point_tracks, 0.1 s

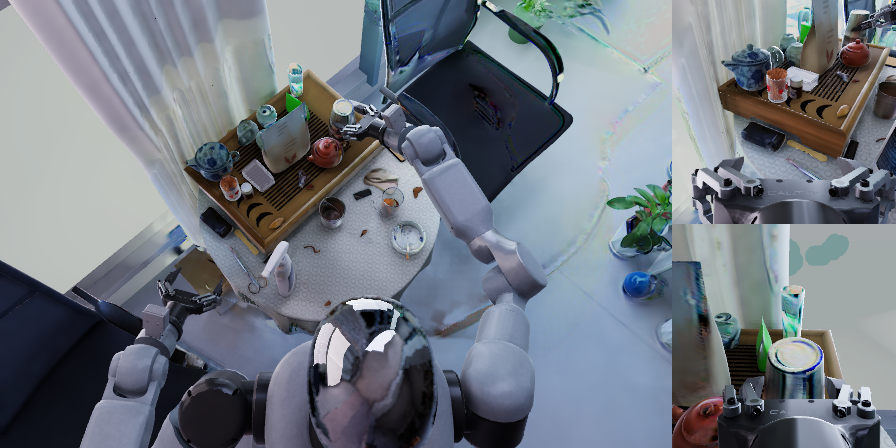R 18 -291 1360, -63 -39 67, 70 -67 26, 68. L -313 115 1180, 18 -54 82, 97 24 -6, 101. Camera 1311, 2 -35 -94
0: (373.0, 127.5, 1.279)
1: (331.3, 125.8, 1.348)
2: (354.0, 105.6, 1.371)
10: (179.5, 308.1, 1.082)
11: (226.7, 279.7, 1.177)
12: (177.3, 266.9, 1.184)

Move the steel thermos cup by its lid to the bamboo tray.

0: (374.1, 122.5, 1.254)
1: (334.1, 119.0, 1.326)
2: (352.3, 103.0, 1.345)
